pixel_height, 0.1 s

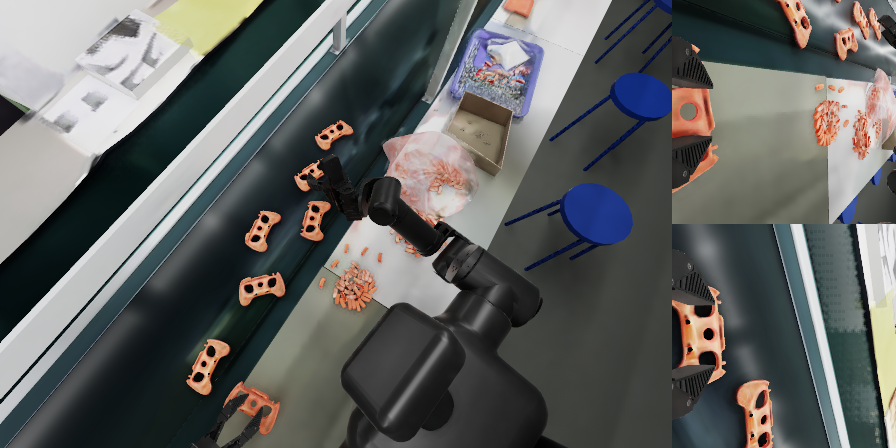R -57 928 525, -43 59 69, 85 0 53, 59. L -222 940 -167, 50 58 64, 79 0 -62, 45. Camera 1018, 0 94 34, 100 0 0

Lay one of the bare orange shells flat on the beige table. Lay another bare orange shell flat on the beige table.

R319172090500500500501 L258411065500510500483
